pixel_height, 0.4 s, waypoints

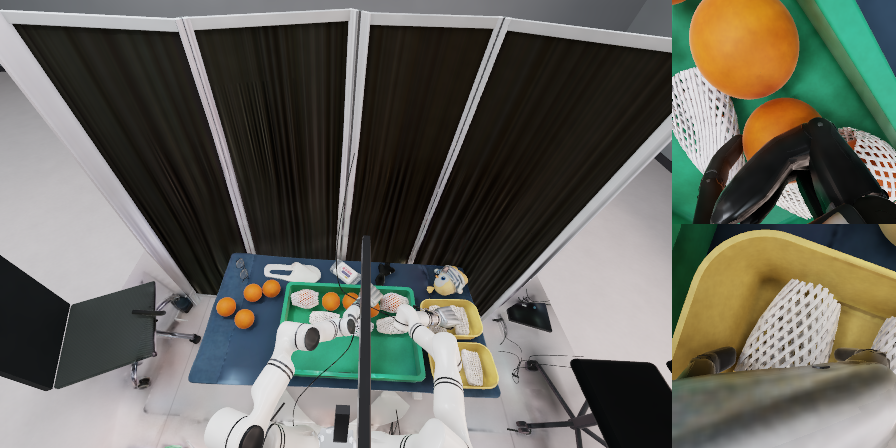R 457 1196 527, -13 93 36, 95 0 33, 82, tips -16 78 136, -22 147 140, -26 81 85, -45 81 83, -54 83 61. L 171 1166 571, 13 99 -11, 67 -1 74, 74, tips 15 80 132, 28 142 140, 27 81 83, 47 80 82, 56 81 61. Camera 1229, 2 75 67, 100 -2 0

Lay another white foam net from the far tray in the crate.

R436320029500499499438t502509493i499491500 L369306063499501500513t500497502i500502500
